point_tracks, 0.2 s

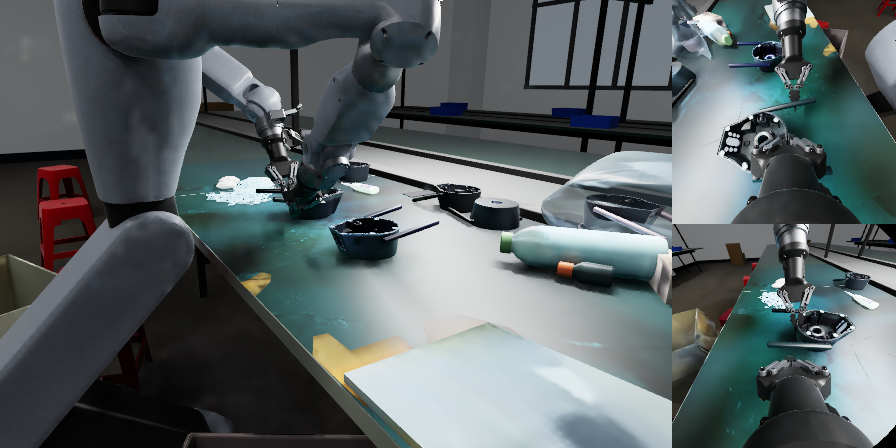R -109 -20 1199, -31 45 84, 91 -11 40, 0. L -117 -52 1273, 28 94 -20, -91 19 -36, 7. Camera 343, 0 -96 -28
0: (304.5, 191.7, 1.098)
1: (288.2, 216.5, 1.195)
2: (295.8, 215.6, 1.203)
10: (280.1, 162.5, 1.297)
11: (286.9, 205.0, 1.268)
12: (296.5, 203.2, 1.277)

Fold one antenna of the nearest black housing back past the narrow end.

0: (301.8, 187.7, 1.109)
1: (285.9, 212.8, 1.205)
2: (293.5, 211.9, 1.213)
10: (280.1, 162.4, 1.297)
11: (288.2, 204.7, 1.269)
12: (295.4, 203.3, 1.276)
